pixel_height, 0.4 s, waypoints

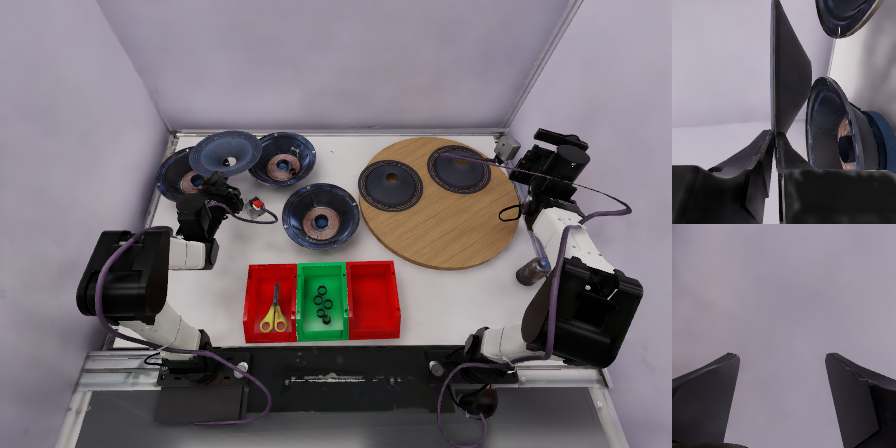R 520 584 541, 37 23 90, 12 -97 20, 70. L -303 697 556, 20 12 97, 2 99 -13, 2. Camera 856, 0 86 51, 100 0 0

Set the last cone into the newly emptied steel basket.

R560152272500500500501 L201188155498467501498
